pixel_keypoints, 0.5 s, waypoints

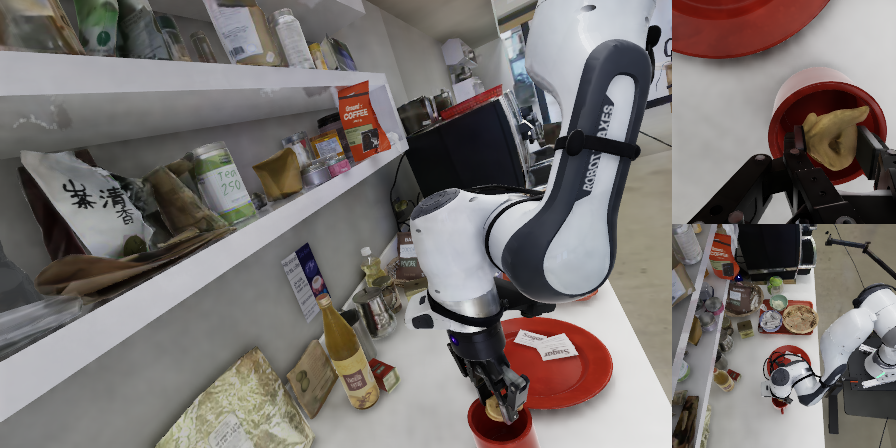R 249 281 500, 35 91 22, 36 9 -93, 41. Camera 548, -36 -91 -21

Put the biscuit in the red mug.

R635671497651763457661775532
